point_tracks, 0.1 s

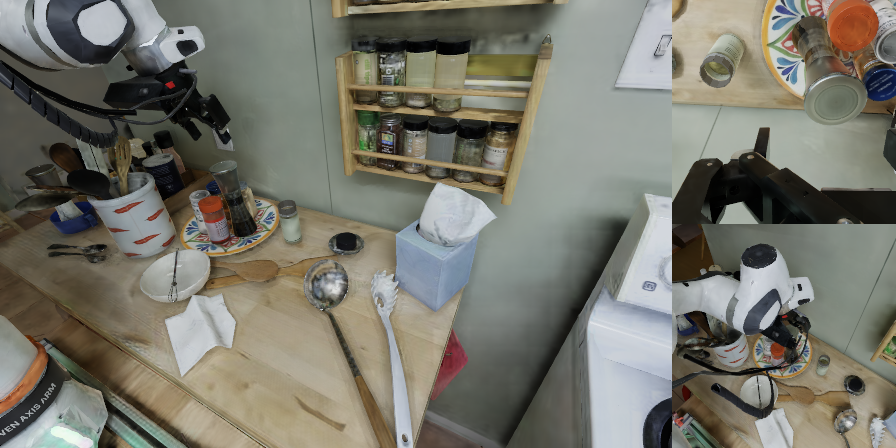R -266 -182 708, 24 59 77, -88 -19 42, 83. Camera 525, -8 -80 -59
0: (178.3, 89.2, 0.615)
1: (230.4, 141.4, 0.686)
2: (195.8, 137.5, 0.730)

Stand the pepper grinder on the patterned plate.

0: (172.9, 83.6, 0.603)
1: (225.6, 137.7, 0.677)
2: (190.4, 132.6, 0.719)
